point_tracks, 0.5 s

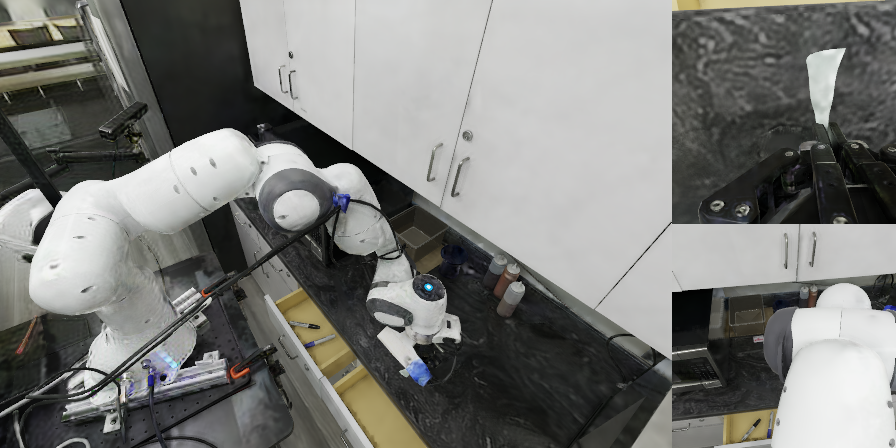R 235 387 947, 10 73 67, -56 -52 65, 6. Camera 1036, -1 -74 -67
0: (421.4, 338.6, 0.866)
1: (421.7, 363.3, 0.938)
2: (415.0, 356.0, 0.955)

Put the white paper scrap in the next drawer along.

0: (422.2, 338.7, 0.868)
1: (421.7, 362.5, 0.942)
2: (416.6, 357.0, 0.955)
